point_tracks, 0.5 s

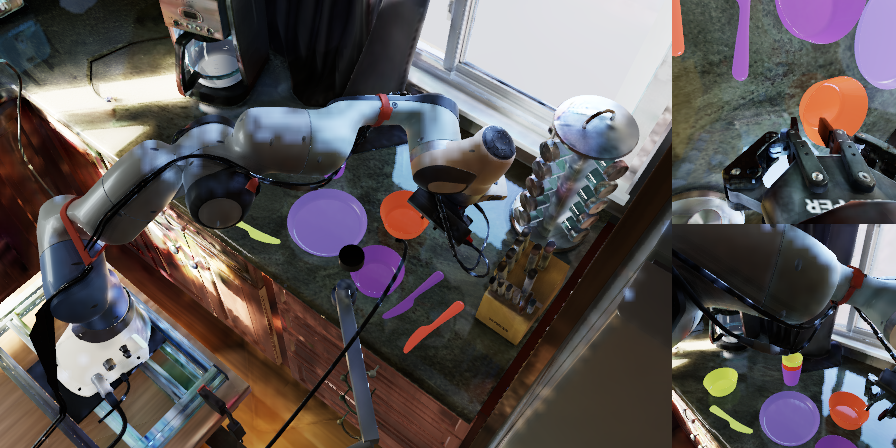R 211 -10 1446, -21 39 90, -73 -67 12, 32. Camera 1292, 0 -55 -84
0: (451.9, 196.1, 1.339)
1: (440.7, 227.4, 1.443)
2: (423.0, 211.5, 1.449)

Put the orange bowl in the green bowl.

0: (446.1, 203.7, 1.376)
1: (436.1, 233.5, 1.481)
2: (418.8, 218.1, 1.487)
